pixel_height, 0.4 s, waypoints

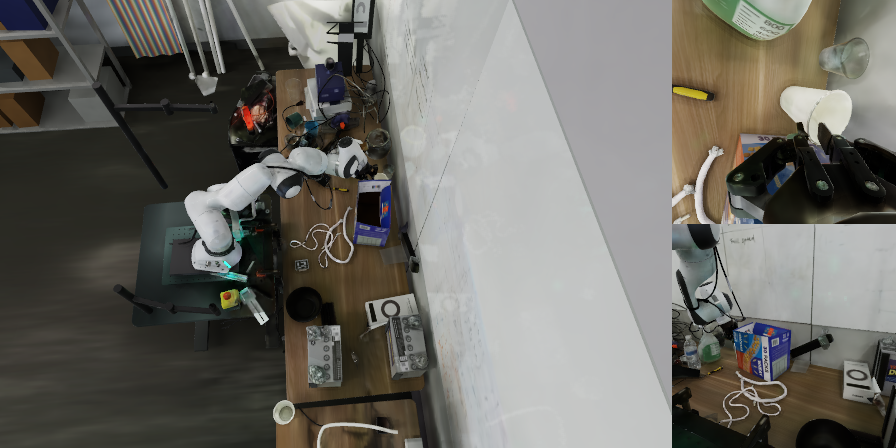R 162 1914 1229, 39 92 3, 91 -39 15, 23. Camera 2053, -1 89 45, 100 1 0

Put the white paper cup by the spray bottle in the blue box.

R372182104499500495501
